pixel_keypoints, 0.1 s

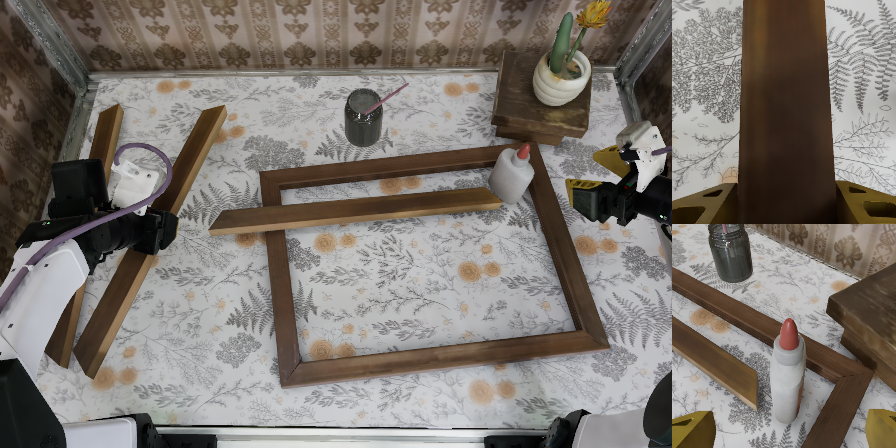R 373 -78 755, -57 -42 70, 75 -61 26, 62. L -299 -5 847, 17 -11 98, 96 23 -14, 36. Camera 855, -3 -43 -90

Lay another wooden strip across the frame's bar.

R832468500731447499767397501 L308503441365496445356486442
